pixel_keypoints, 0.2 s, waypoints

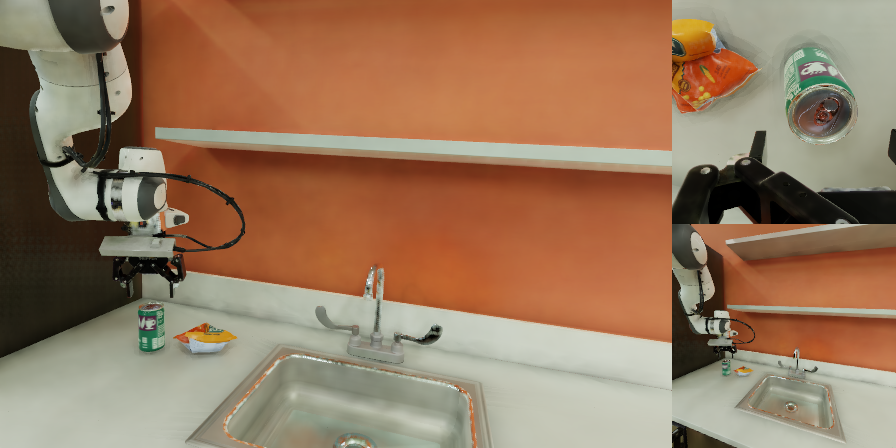R -429 169 902, -9 94 33, -98 -3 -19, 83. Camera 459, 6 -99 -16

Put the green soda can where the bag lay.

R314538499
